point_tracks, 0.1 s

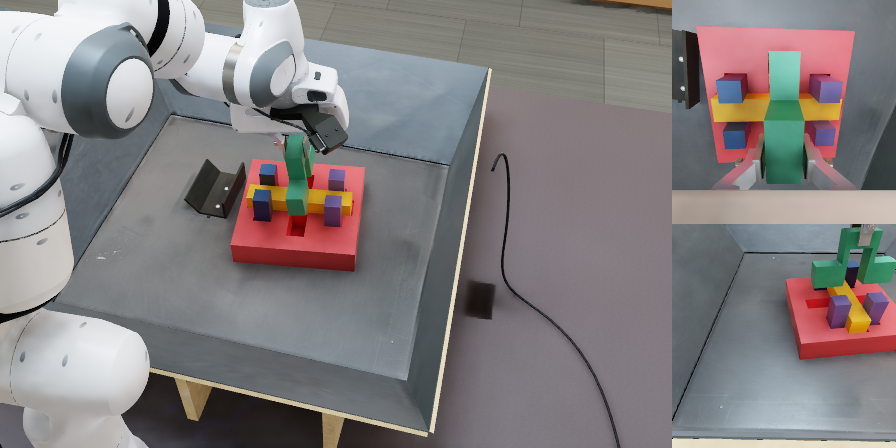R -72 -131 1307, 9 67 74, 99 0 -13, 31. Camera 1076, 0 -66 -75
0: (286.4, 97.8, 1.219)
1: (282.1, 151.2, 1.311)
2: (310.0, 151.0, 1.304)

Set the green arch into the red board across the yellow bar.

0: (282.7, 101.7, 1.220)
1: (288.8, 154.6, 1.310)
2: (299.7, 154.5, 1.307)
